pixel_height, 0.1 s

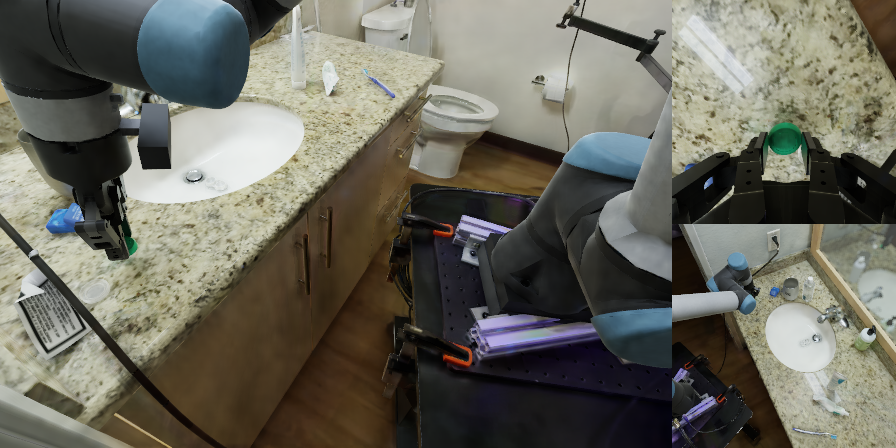R -263 315 272, -16 99 -6, 33 0 -94, 30. Camera 372, 3 72 69, 100 -4 0

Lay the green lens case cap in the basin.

R117223082500500501485
